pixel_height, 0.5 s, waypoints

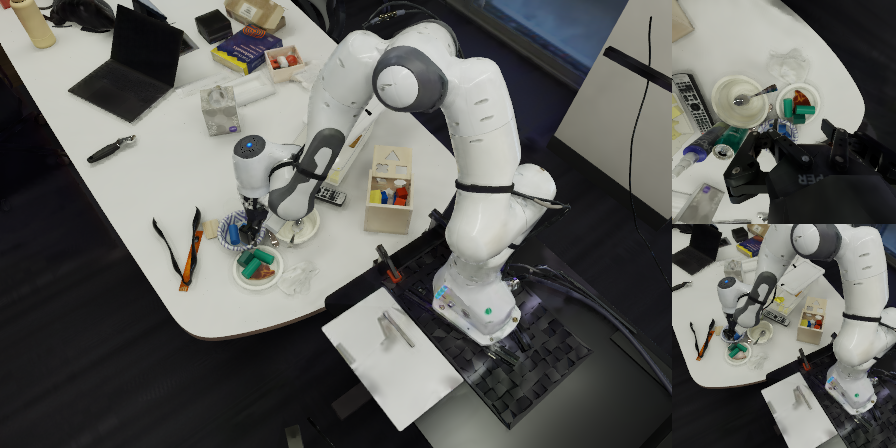R -201 1096 694, -4 100 -1, -52 -3 -85, 77. Camera 1274, 0 83 55, 100 0 0

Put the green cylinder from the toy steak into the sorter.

R247258089501505496499
